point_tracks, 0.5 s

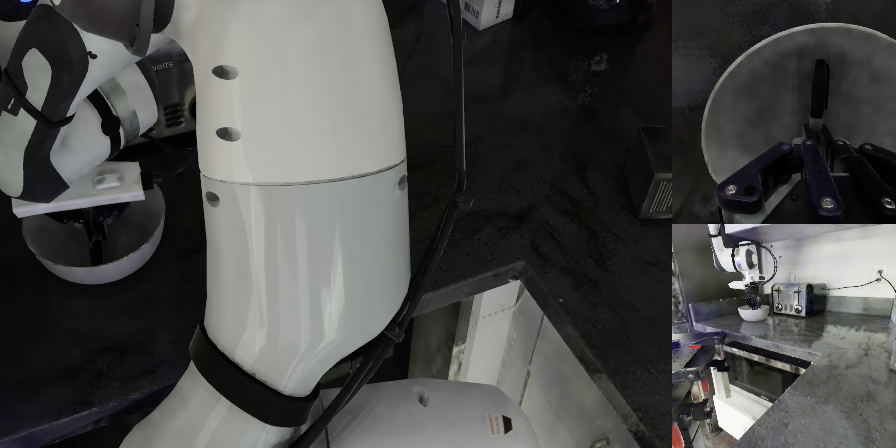R -297 7 1115, -1 64 77, -98 15 -14, 11. Camera 863, 0 -67 -74
0: (75.8, 162.1, 1.023)
1: (108.9, 227.4, 1.117)
2: (83.8, 231.2, 1.113)

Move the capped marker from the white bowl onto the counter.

0: (112.5, 86.6, 0.954)
1: (139.8, 164.6, 1.047)
2: (122.5, 166.7, 1.044)
